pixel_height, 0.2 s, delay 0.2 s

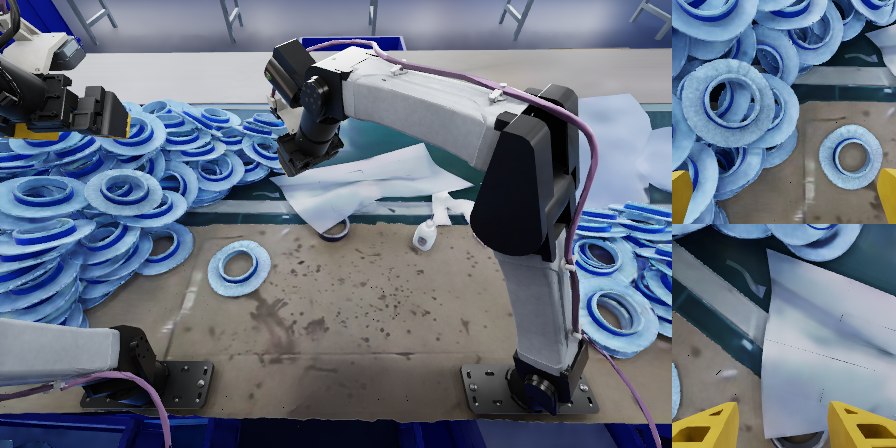R -71 398 453, -29 88 39, 80 0 60, 41. L -363 254 360, 0 88 47, 100 0 0, 93. Camera 573, -1 80 60, 100 1 0

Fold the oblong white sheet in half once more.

R301177135500500500499
